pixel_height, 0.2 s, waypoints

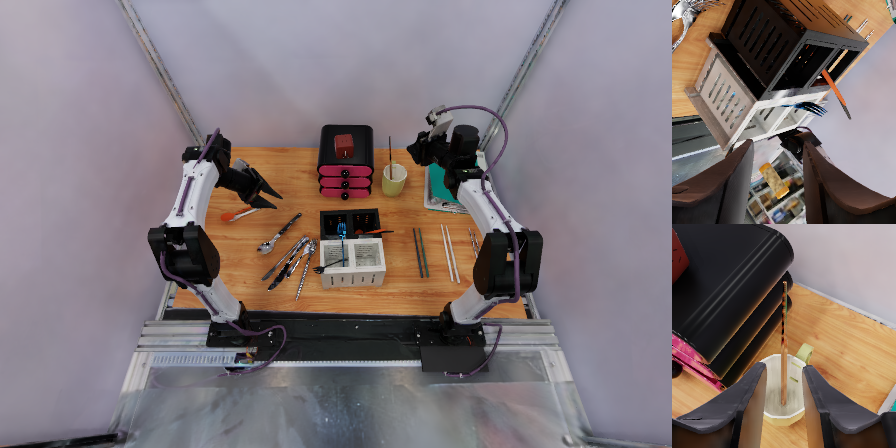R 221 664 673, -48 22 85, 87 1 49, 21. L -192 709 512, 62 76 18, 58 -61 54, 29. Camera 943, -2 86 52, 100 2 0

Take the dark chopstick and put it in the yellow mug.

done
